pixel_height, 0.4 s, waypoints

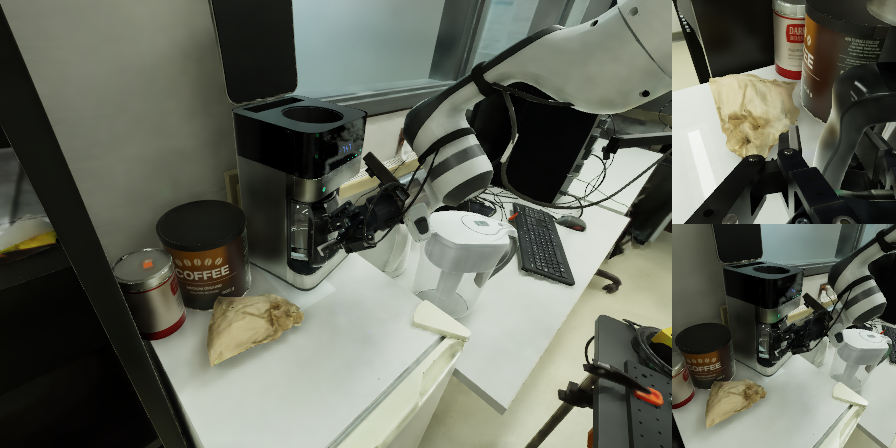R 0 380 508, -87 42 -25, -28 -1 96, 45. Camera 523, 4 55 83, 100 -8 0

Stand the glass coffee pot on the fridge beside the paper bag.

R319242139499501499499
